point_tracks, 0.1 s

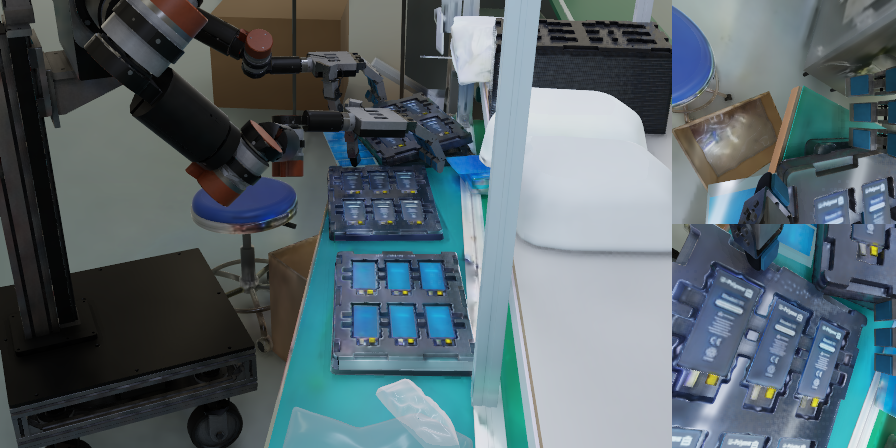R 102 -146 2046, -7 87 49, -98 -16 14, 131, tips -101 -35 149, -156 -191 133, -128 -210 131, -99 -228 128. L 40 -316 2368, 5 88 48, 72 -36 60, 94, tips -101 49 143, -128 161 144, -101 178 142, -68 187 140. Base. Camera 872, 0 -88 -47
0: (384.4, 115.0, 1.988)
1: (410.9, 167.3, 2.035)
2: (347.9, 157.4, 2.057)
3: (-0.101, -0.035, 0.149)
4: (-0.156, -0.191, 0.133)
5: (-0.128, -0.210, 0.131)
6: (-0.099, -0.228, 0.128)
10: (348.9, 66.1, 2.310)
11: (365.2, 102.5, 2.402)
12: (335.7, 114.4, 2.334)
13: (-0.101, 0.049, 0.143)
14: (-0.128, 0.161, 0.144)
15: (-0.101, 0.178, 0.142)
16: (-0.068, 0.187, 0.140)
base: (0.000, 0.000, 0.000)

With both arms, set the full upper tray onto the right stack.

0: (384.0, 114.2, 1.992)
1: (410.6, 166.4, 2.040)
2: (347.3, 156.5, 2.062)
3: (-0.102, -0.035, 0.149)
10: (349.2, 67.3, 2.308)
11: (365.1, 104.0, 2.398)
12: (336.5, 115.5, 2.331)
13: (-0.101, 0.050, 0.143)
14: (-0.127, 0.158, 0.144)
15: (-0.098, 0.175, 0.142)
16: (-0.066, 0.184, 0.139)
